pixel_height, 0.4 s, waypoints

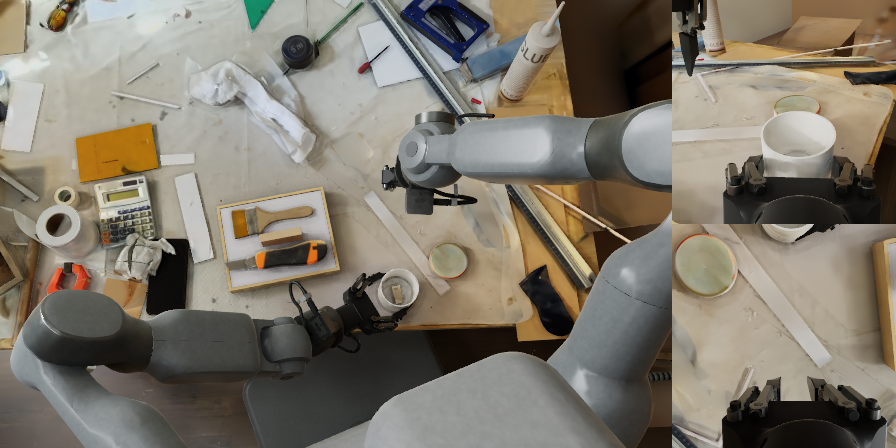R 122 1109 398, -5 98 19, -100 -5 2, 31. L 122 1172 210, 75 48 46, 52 0 -85, 71. Camera 1193, 0 96 28, 100 0 0

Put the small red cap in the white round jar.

R453111045525534493501 L399290022500500500460
